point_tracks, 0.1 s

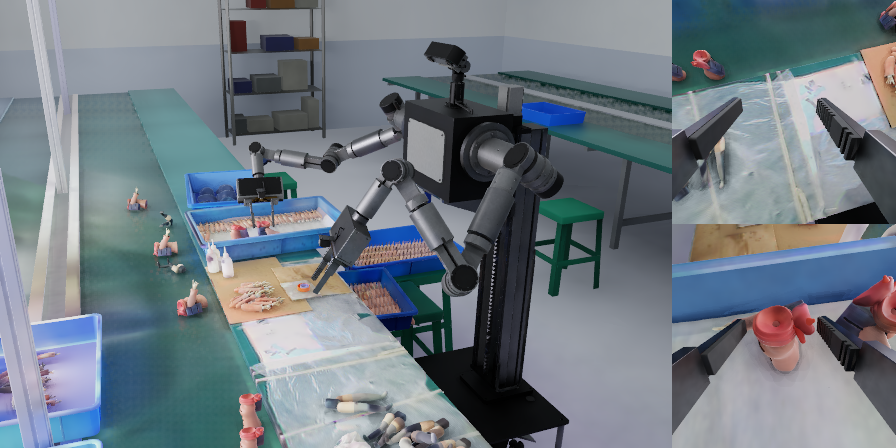R -250 0 2272, 14 90 -42, -98 6 -20, 61. L -43 132 1506, -54 80 25, -9 -35 93, 62. Camera 869, 0 -94 -34
0: (260.3, 193.4, 2.323)
1: (275.2, 223.2, 2.280)
2: (251.7, 224.6, 2.264)
10: (345.7, 239.8, 1.476)
11: (315.9, 274.0, 1.544)
12: (318.2, 289.6, 1.468)

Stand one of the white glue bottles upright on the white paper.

0: (260.0, 191.4, 2.326)
1: (274.8, 221.2, 2.283)
2: (251.3, 222.5, 2.267)
10: (345.6, 239.8, 1.476)
11: (315.9, 274.1, 1.544)
12: (318.2, 289.6, 1.468)
